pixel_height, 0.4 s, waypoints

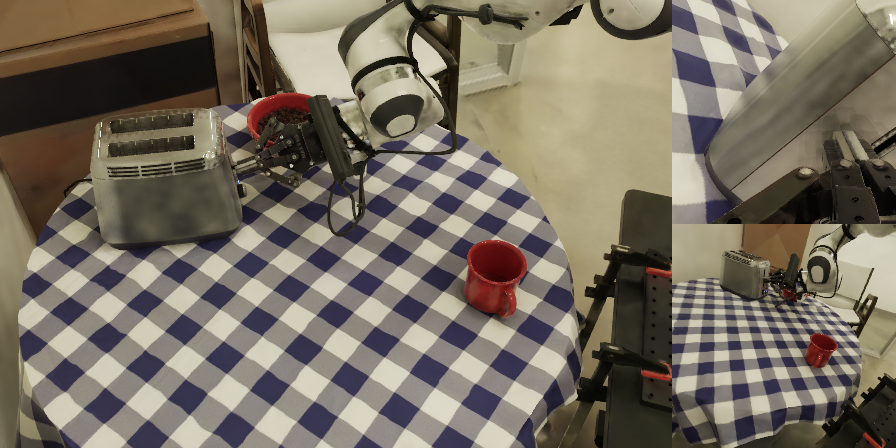R -154 815 913, -94 27 -19, -33 -67 66, 0. Camera 933, 0 72 69, 100 0 0

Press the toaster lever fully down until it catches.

R247171094501504502501
